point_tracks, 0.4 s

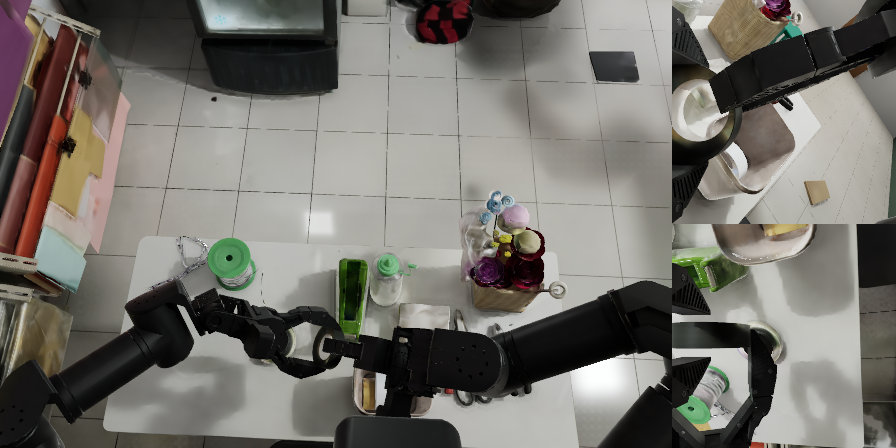R 6 234 1020, -47 11 87, -86 -29 -43, 39. L -9 241 1061, 86 29 43, -36 93 10, 81. Camera 1262, -2 -41 -91
0: (373.1, 354.6, 0.915)
1: (352.2, 351.2, 1.032)
2: (325.6, 345.0, 1.007)
10: (275.7, 335.0, 1.009)
11: (321.9, 370.6, 1.066)
12: (340.5, 324.0, 1.056)

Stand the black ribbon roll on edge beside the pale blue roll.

0: (373.1, 354.5, 0.916)
1: (345.9, 349.5, 1.027)
2: (332.4, 346.4, 1.015)
10: (275.5, 334.9, 1.010)
11: (319.9, 374.8, 1.067)
12: (342.0, 319.6, 1.055)
